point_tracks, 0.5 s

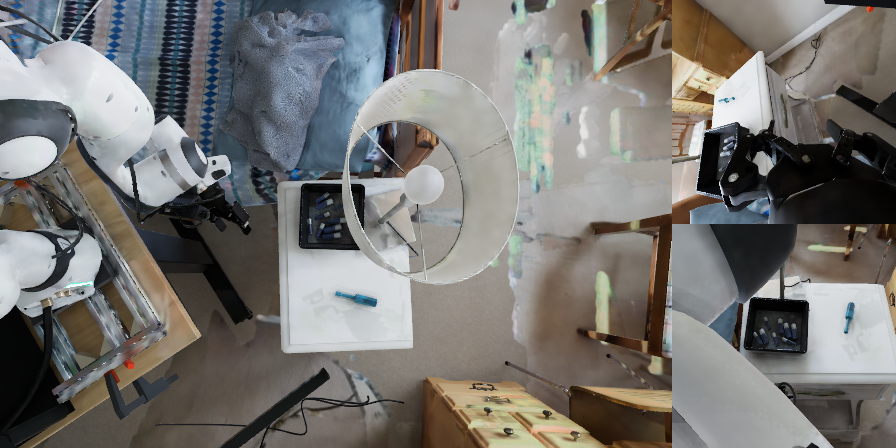R -262 19 1118, 37 68 64, -83 -8 56, 88. Camera 1230, 0 -11 -99
0: (211.3, 198.7, 1.042)
1: (251.3, 233.1, 1.088)
2: (222.7, 229.6, 1.148)

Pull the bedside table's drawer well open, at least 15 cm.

0: (223.1, 215.5, 1.134)
1: (265.7, 241.0, 1.153)
2: (246.0, 241.9, 1.235)
